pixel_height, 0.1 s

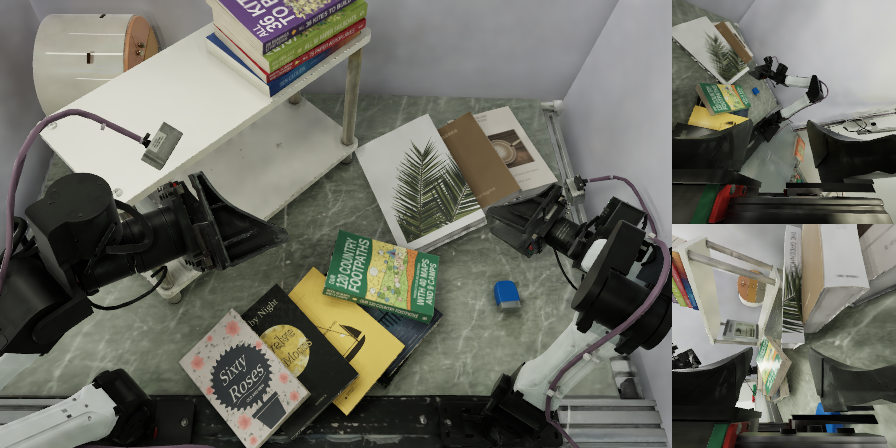R 333 849 527, -71 18 68, 36 92 14, 86. L -65 548 318, 85 13 51, 39 -80 -45, 83. Camera 957, 3 86 52, 100 -4 0

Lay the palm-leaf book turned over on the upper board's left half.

R496223105499498503500 L263231407499500501501
